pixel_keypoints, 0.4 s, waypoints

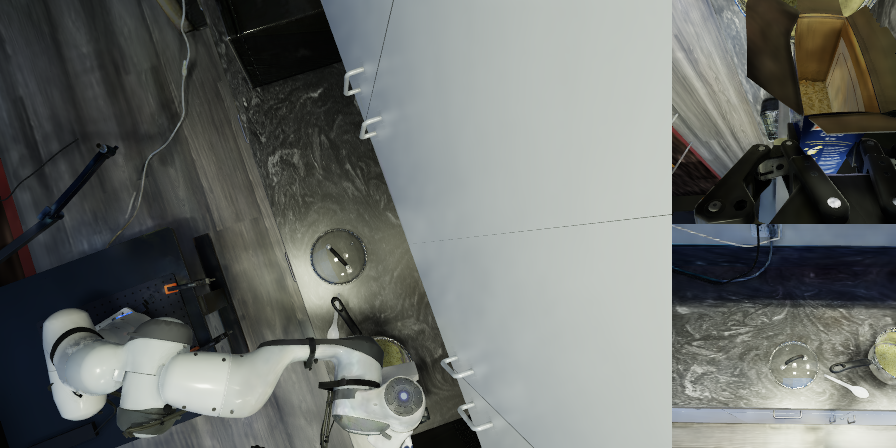R 151 489 1134, 8 51 85, 98 -19 3, 44. Camera 1404, 0 -6 -100

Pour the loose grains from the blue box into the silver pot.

R550719547551769510559766509
